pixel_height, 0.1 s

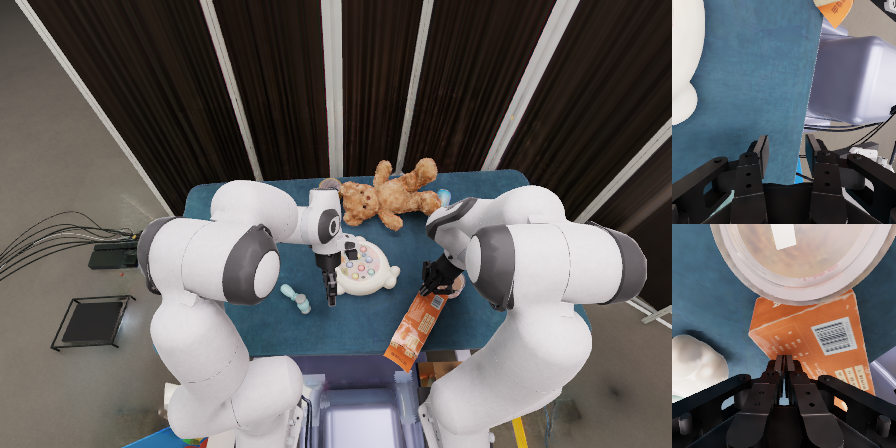R 250 1031 445, -46 85 -26, 49 0 -87, 3. L -43 991 412, 3 79 -61, 19 -60 -78, 34. Camera 1102, -2 83 56, 100 3 0

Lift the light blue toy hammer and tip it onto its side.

R425291071500500500500 L325290111493526491499
